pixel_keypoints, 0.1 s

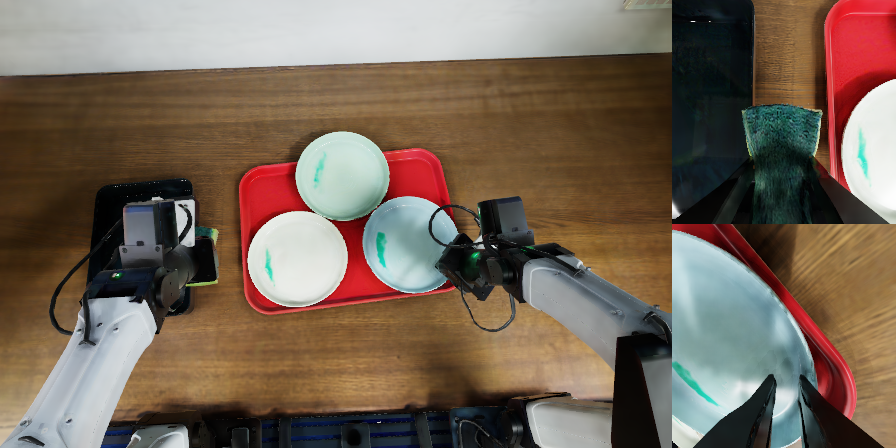R 198 79 789, -29 11 95, 73 67 15, 17. L -232 47 726, -2 -13 99, 99 -12 0, 34. Camera 790, -1 -36 -93

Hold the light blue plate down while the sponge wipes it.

R648568506603563506614578504 L357569495395541494369540496
